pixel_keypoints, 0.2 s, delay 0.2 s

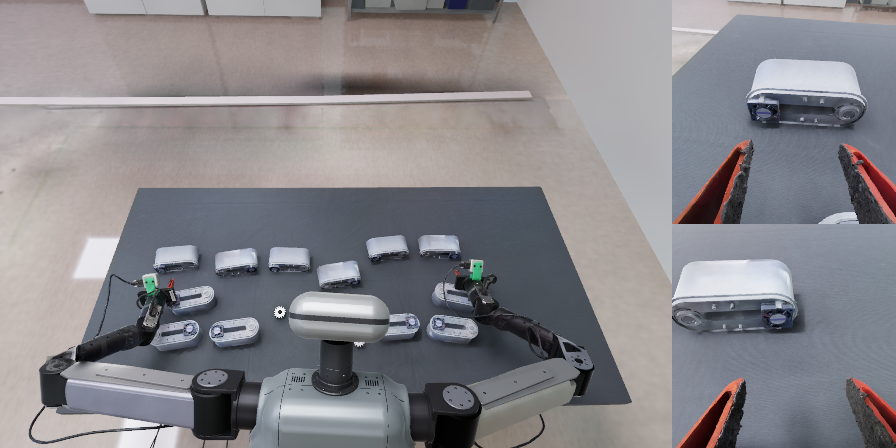R 460 177 1355, 7 -37 93, 100 7 -4, 57. L -587 201 1303, -17 -48 86, 98 -12 12, 57. Camera 1303, 2 -57 -82

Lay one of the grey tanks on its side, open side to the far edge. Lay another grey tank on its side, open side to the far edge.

R640611486619583488645586486 L322630488343593491317599489
